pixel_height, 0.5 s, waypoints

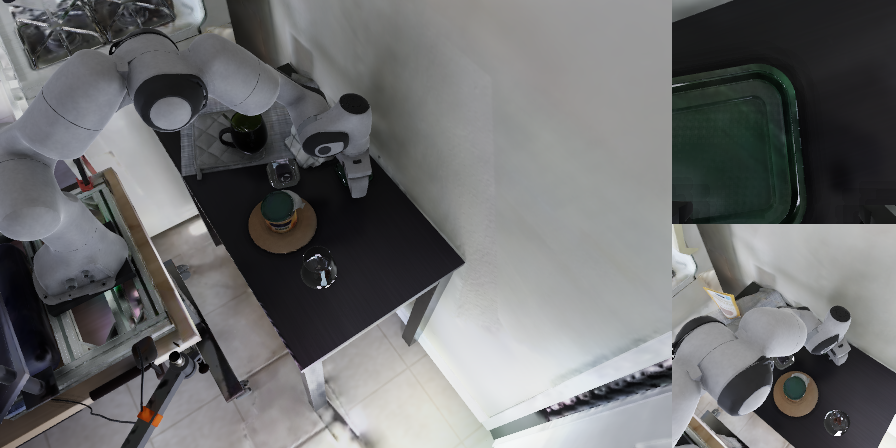R 36 1066 767, -1 100 -1, 22 0 -98, 74. Camera 1097, 0 87 50, 100 0 0

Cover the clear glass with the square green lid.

R352178025497501498499
